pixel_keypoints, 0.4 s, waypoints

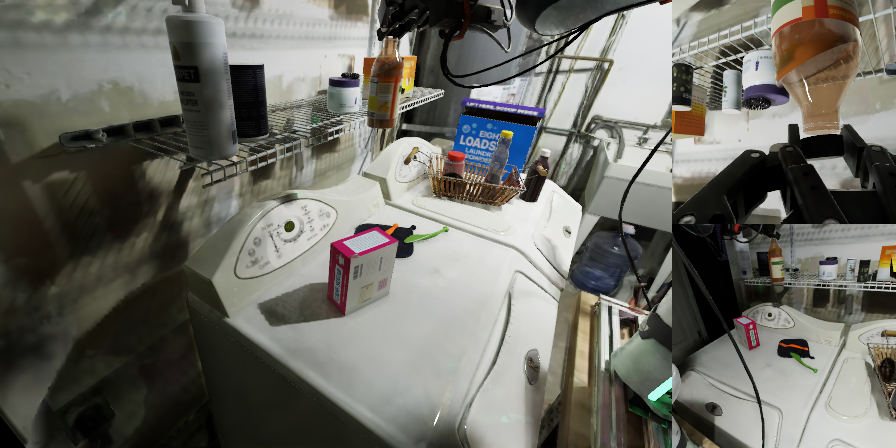R 104 -367 634, -42 11 90, -88 19 -43, 31. Camera 499, 6 -86 -51

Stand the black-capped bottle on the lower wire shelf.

R508132494481199479472197497
